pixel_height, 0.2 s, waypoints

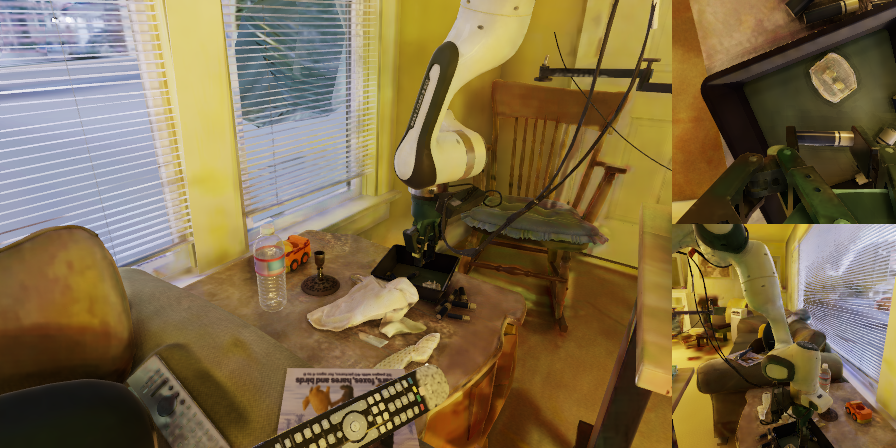R 204 482 885, 2 100 0, -74 2 -67, 44. Camera 544, -1 40 91, 100 1 0

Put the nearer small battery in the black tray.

R423266038499501503460
